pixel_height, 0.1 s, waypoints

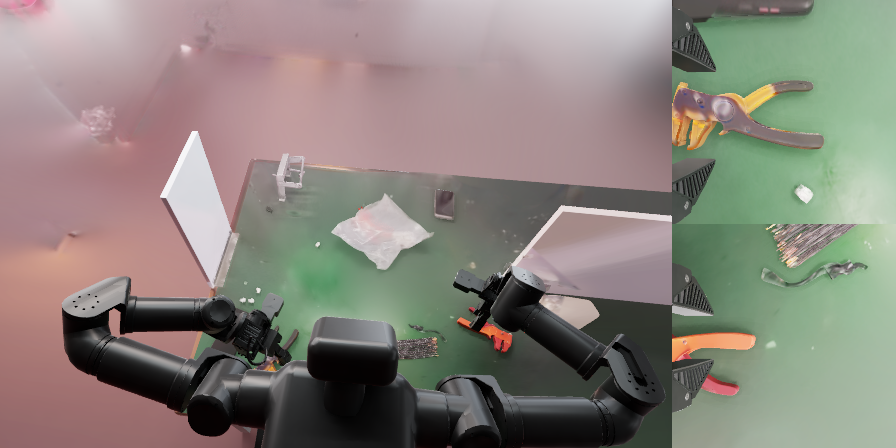R 468 1142 434, 0 100 1, 48 0 88, 40. L -161 1156 323, 0 100 0, 92 0 -39, 79. Camera 1222, 2 82 57, 100 -3 0

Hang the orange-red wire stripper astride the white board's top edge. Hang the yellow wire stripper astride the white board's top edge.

R471320055500499499499 L272357037500500499499
